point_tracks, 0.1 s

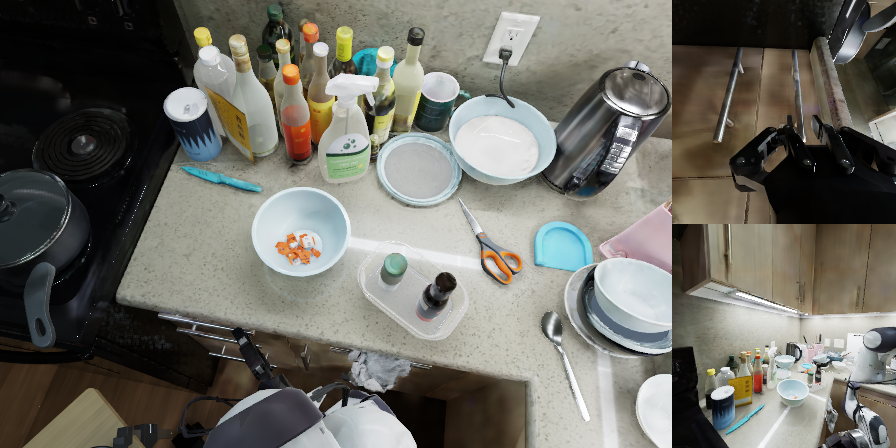R -196 228 882, -59 -73 33, 1 -42 -91, 31. Camera 805, 1 -45 -89
0: (272.2, 385.8, 0.841)
1: (242.8, 337.7, 0.905)
2: (238.0, 333.0, 0.858)

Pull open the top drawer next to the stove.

0: (272.0, 383.6, 0.845)
1: (242.8, 333.6, 0.895)
2: (240.8, 331.8, 0.877)
